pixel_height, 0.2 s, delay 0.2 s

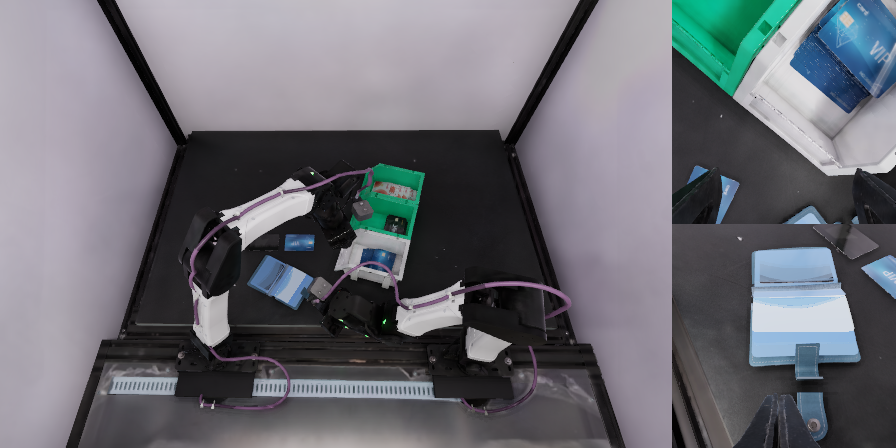R -63 893 304, -70 58 43, 53 0 85, 0. L -1 840 472, 25 97 6, 41 -5 -91, 66. Camera 965, -1 86 51, 100 2 0

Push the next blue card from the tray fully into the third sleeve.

R317304072500500500500 L357237127500453494499
